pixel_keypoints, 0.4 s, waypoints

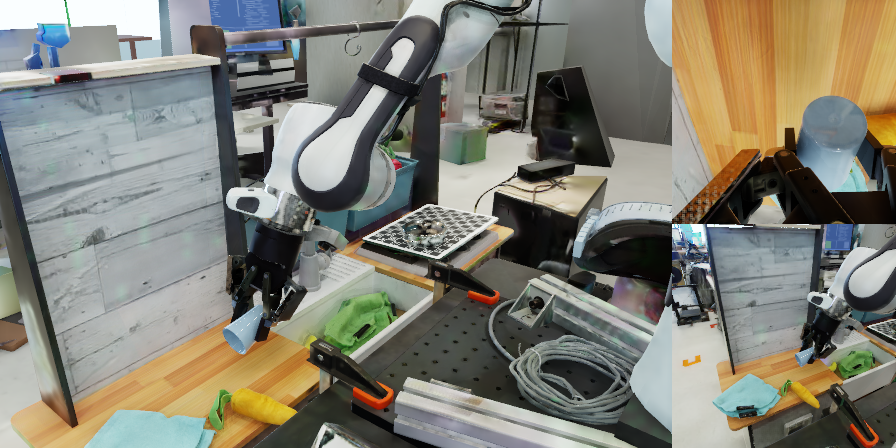R -130 156 835, -31 94 15, 78 34 -52, 45. Camera 554, 0 -92 -38

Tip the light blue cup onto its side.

R434586540391686491401696511
